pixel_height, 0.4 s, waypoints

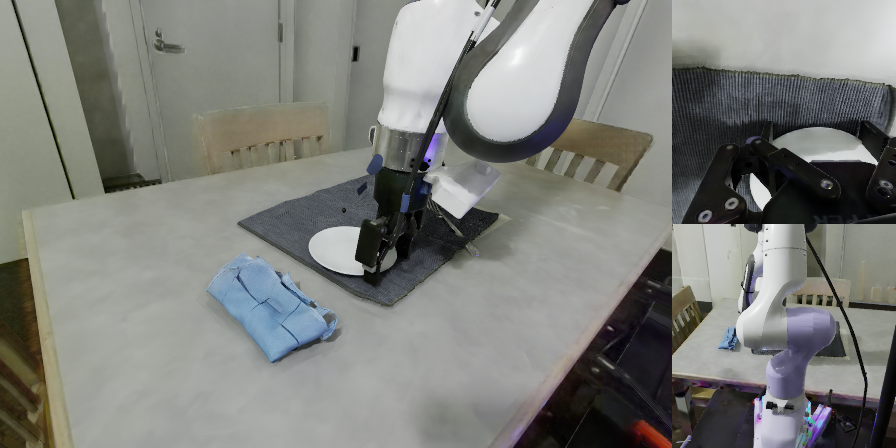R 99 305 429, 0 100 1, -61 0 -79, 88. Camera 314, 4 48 88, 100 -7 0

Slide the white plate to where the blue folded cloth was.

R353255006499500500499
